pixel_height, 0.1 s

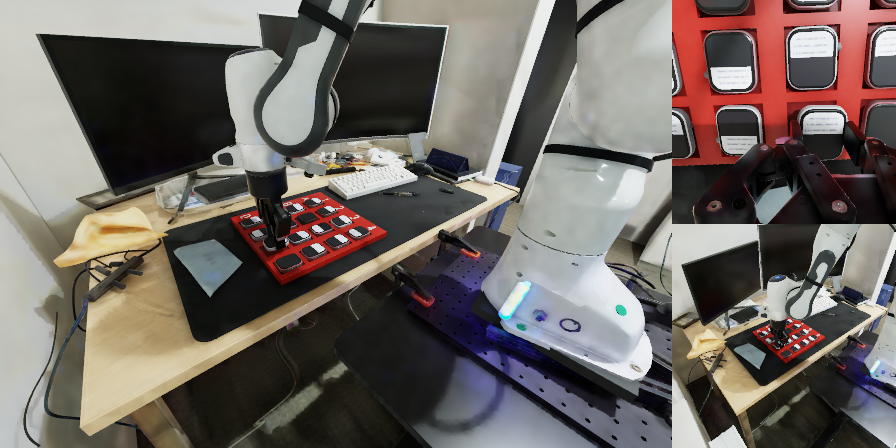R -130 327 479, 1 100 0, 56 0 -83, 41. Camera 368, 0 52 86, 100 -1 0

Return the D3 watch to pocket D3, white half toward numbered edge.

R274240035499494501486
